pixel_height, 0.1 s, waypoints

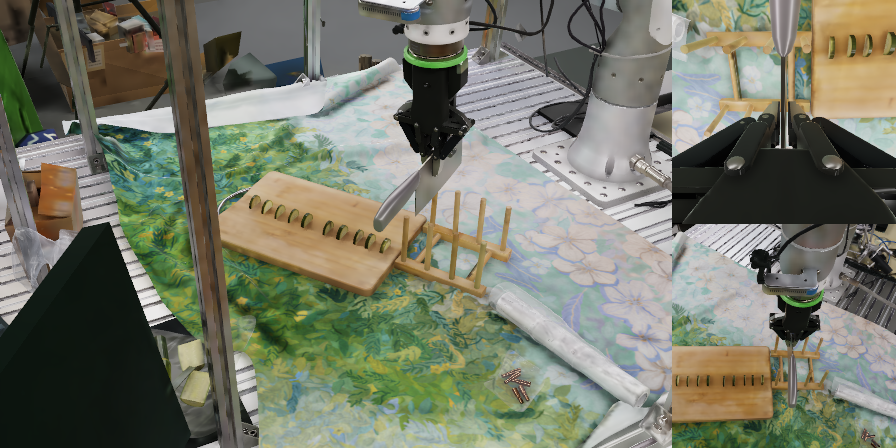R 153 654 1071, 5 100 1, -85 4 53, 5. Camera 845, 0 58 81, 100 0 0

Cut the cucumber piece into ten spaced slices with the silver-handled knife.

R432169186500500500495
